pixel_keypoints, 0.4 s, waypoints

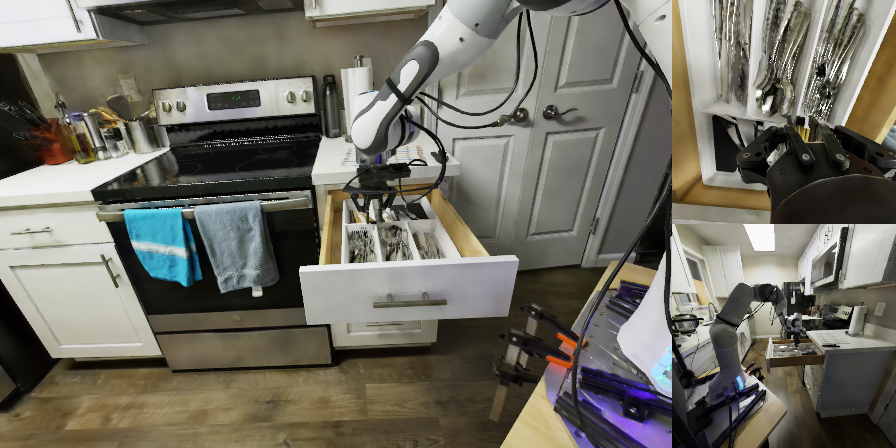R 112 -16 954, 8 90 42, -99 13 -10, 34. Camera 321, -7 -89 -44

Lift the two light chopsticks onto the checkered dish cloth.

R537435503545491505530495506
